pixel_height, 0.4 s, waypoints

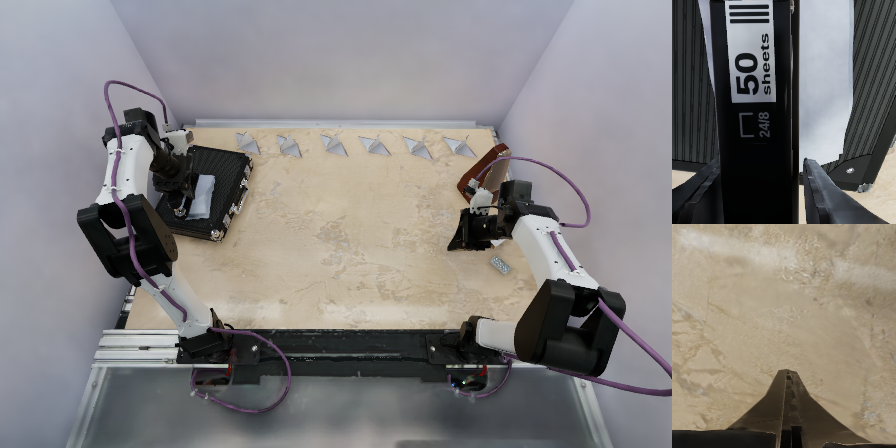R 306 763 351, -39 85 34, 92 38 10, 0. L -407 722 486, 2 96 29, 100 -1 -4, 34. Camera 856, 0 88 48, 100 0 0

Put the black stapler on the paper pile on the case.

R452245093 L192188111501495501474
